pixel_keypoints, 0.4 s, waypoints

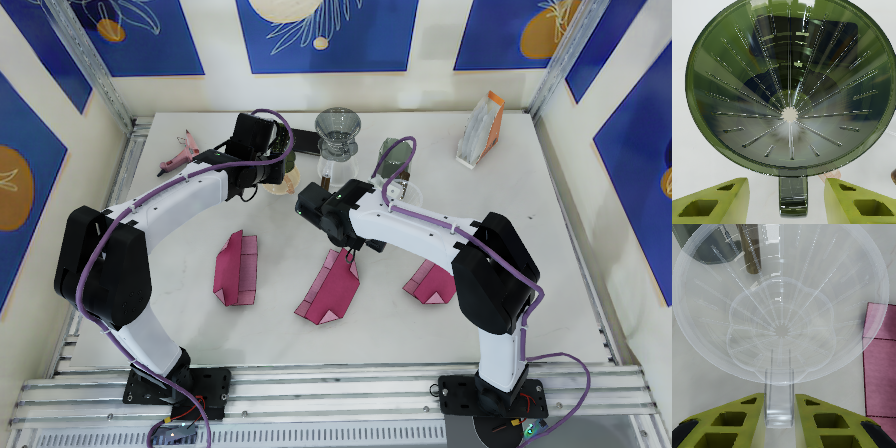R 95 -1 848, 44 -7 90, 81 46 -37, 13. L -154 -134 896, 7 -22 97, 100 8 -5, 37. Camera 851, -1 -52 -86

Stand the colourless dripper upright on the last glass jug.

R527493462544480465552487471 L417418500445412500418410500
